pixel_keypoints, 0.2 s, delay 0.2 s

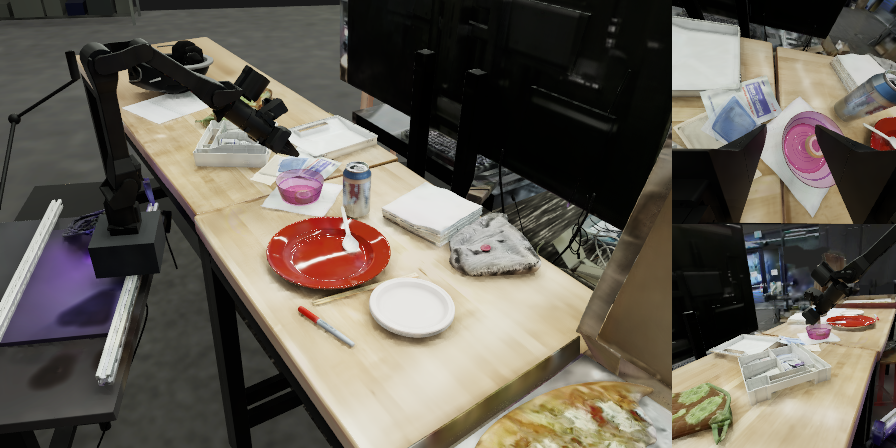R -113 -181 1427, 71 48 52, 43 29 -86, 56. Camera 718, 0 -84 -54

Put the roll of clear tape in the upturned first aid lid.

R427350500457393496462408500
